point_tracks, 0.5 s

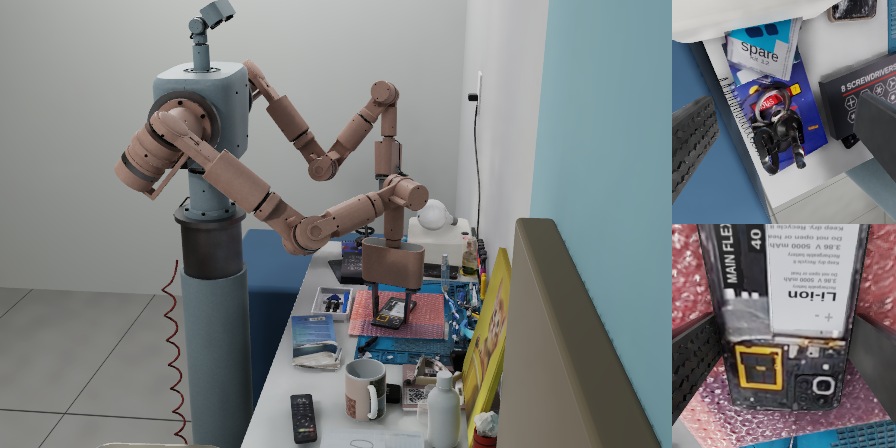R 134 219 1872, 0 94 34, 91 14 -38, 71. L 154 -58 2285, -1 100 3, -34 2 -94, 82. Camera 866, 0 -94 -34
0: (392.5, 268.6, 1.831)
1: (373.6, 310.5, 1.890)
2: (408.9, 317.4, 1.855)
10: (388.4, 164.0, 2.282)
11: (382.9, 204.4, 2.237)
12: (392.4, 204.4, 2.333)

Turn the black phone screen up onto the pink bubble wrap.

0: (392.0, 263.3, 1.825)
1: (373.8, 305.7, 1.882)
2: (407.2, 312.3, 1.850)
10: (389.6, 161.7, 2.271)
11: (379.6, 200.6, 2.222)
12: (397.4, 203.7, 2.305)
